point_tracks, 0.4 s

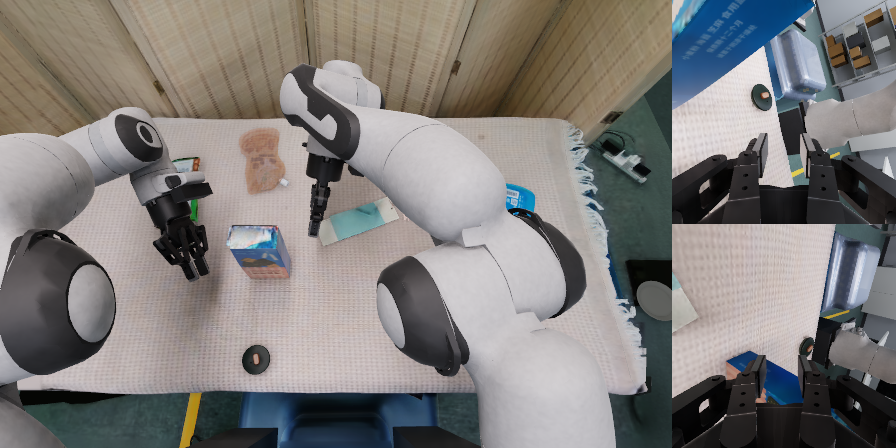R -47 5 785, -19 94 27, 6 28 -96, 29. L -284 92 733, 38 92 9, -24 19 -95, 29. Camera 857, -2 -40 -91
0: (324.0, 172.1, 0.753)
1: (314.2, 223.0, 0.809)
2: (314.2, 229.6, 0.761)
10: (172.0, 214.7, 0.722)
11: (188.9, 273.1, 0.709)
12: (203.6, 265.7, 0.756)

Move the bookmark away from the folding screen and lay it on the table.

0: (339.5, 172.7, 0.742)
1: (334.5, 214.0, 0.831)
2: (338.0, 226.7, 0.792)
10: (165.3, 245.5, 0.670)
11: (174.8, 309.0, 0.682)
12: (195.9, 296.0, 0.722)
